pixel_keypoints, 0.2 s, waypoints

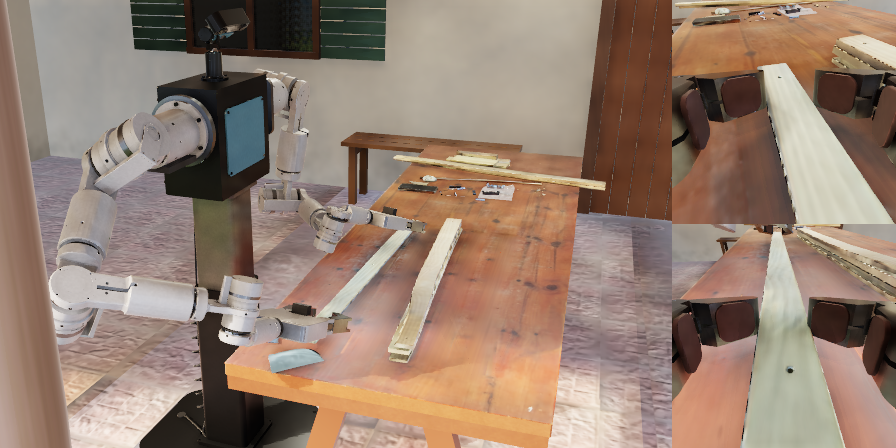R -25 236 1852, 40 3 92, 90 18 -40, 16. L 258 0 2502, 57 7 82, 79 24 -57, 15. Camera 888, 0 -94 -34

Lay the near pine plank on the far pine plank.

R471639499486631498496634501 L557492499577497500572494498
